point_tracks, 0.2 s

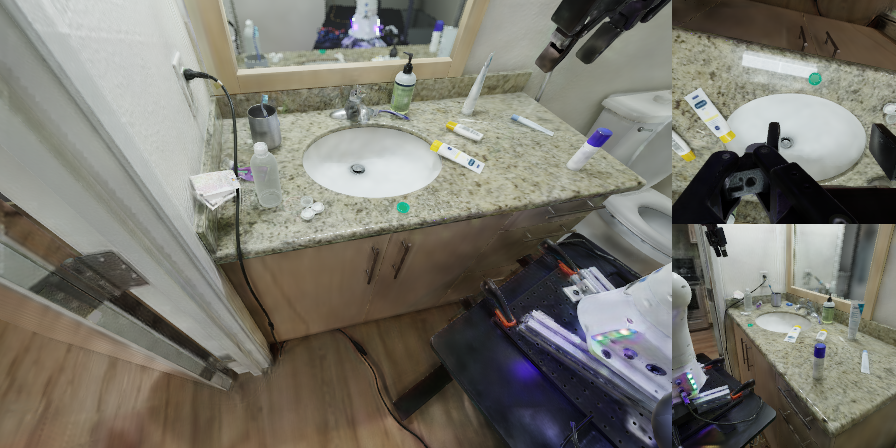R 271 -194 315, -12 44 89, -91 30 -27, 67. Camera 495, 3 -63 -78
0: (704.0, -94.3, 0.209)
1: (591.8, 54.0, 0.327)
2: (541.3, 63.8, 0.303)

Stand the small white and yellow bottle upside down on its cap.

0: (660.2, -56.1, 0.253)
1: (575.3, 68.5, 0.366)
2: (528.1, 66.8, 0.350)
